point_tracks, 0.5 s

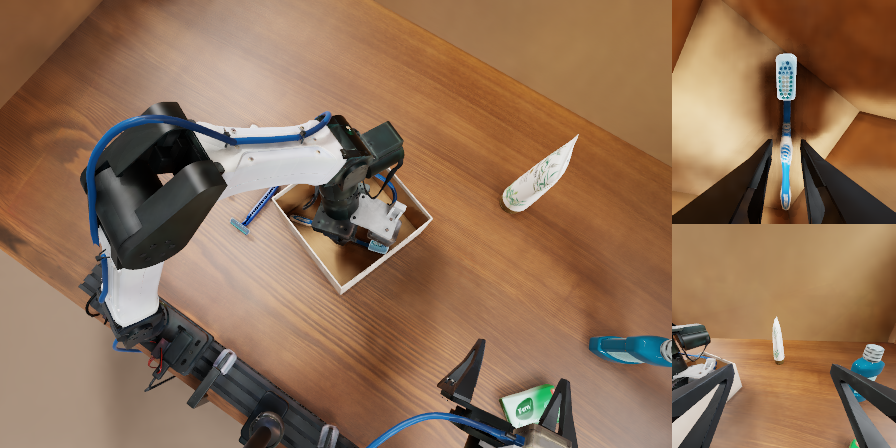R 218 172 509, 44 -87 22, 90 43 -8, 100. L 13 14 760, 8 50 86, -33 83 -45, 32. Camera 758, 0 -26 -96
0: (482.9, 469.9, 0.483)
1: (473.4, 345.9, 0.514)
2: (567.8, 392.6, 0.504)
10: (337.6, 193.8, 0.657)
11: (338.3, 244.8, 0.748)
12: (347.8, 219.9, 0.772)

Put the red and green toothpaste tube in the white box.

0: (482.9, 469.9, 0.483)
1: (473.4, 345.9, 0.514)
2: (567.9, 392.6, 0.504)
10: (339.3, 178.7, 0.609)
11: (342.9, 234.6, 0.700)
12: (350.7, 207.7, 0.724)
